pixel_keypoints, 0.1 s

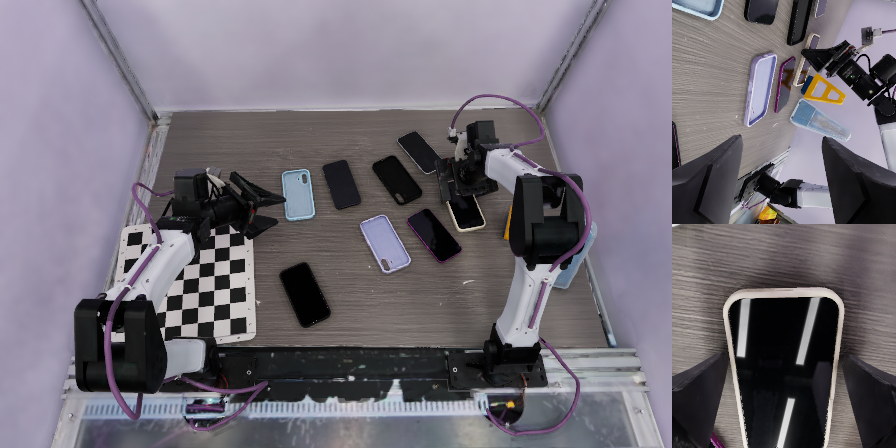R 322 -77 1105, -4 10 99, 98 -17 6, 89. L -134 -33 923, 64 -26 72, 33 -76 -57, 60. Camera 953, -2 -48 -87

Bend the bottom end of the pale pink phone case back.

R639440502600458501643448502 L393499500443454498434500502
